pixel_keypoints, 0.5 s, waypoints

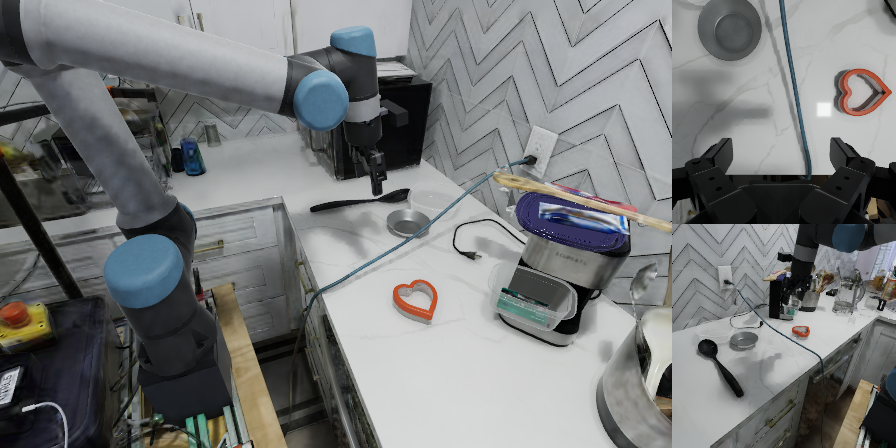R 74 -92 739, 16 78 61, 33 54 -78, 85. Camera 603, -1 -81 -58

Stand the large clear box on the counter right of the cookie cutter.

R552381675539435645575445694
